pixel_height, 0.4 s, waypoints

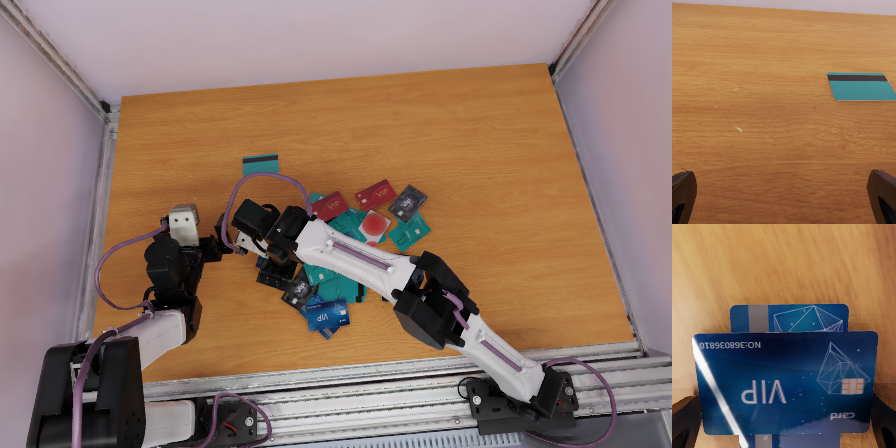R -133 850 229, -21 98 6, 27 0 96, 87. L -294 791 298, -4 43 90, 100 -5 6, 93. Camera 864, -2 94 34, 100 2 0

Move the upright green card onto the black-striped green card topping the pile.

R282260015500500499499 L201221074
